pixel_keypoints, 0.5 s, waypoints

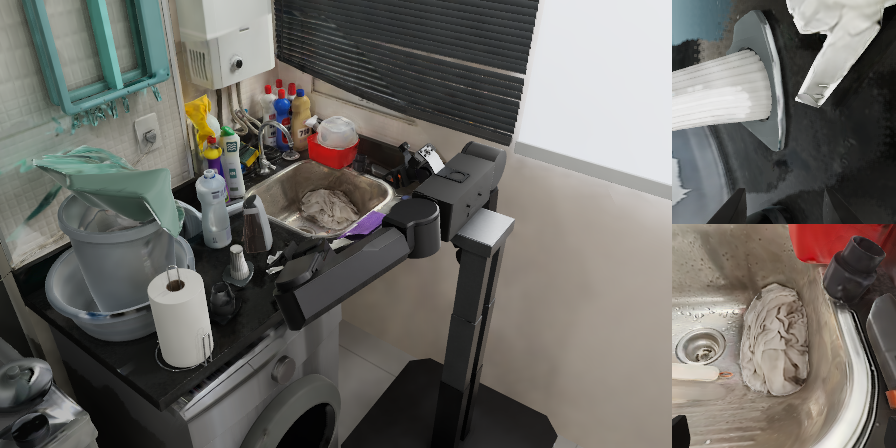R 196 -173 2040, -65 -2 76, 69 -44 58, 80. L -170 129 1653, -78 31 54, 53 78 32, 33. Camera 1097, 0 -83 -56

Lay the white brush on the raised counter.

R596425504561430507578416502 L500493545485528554470507559
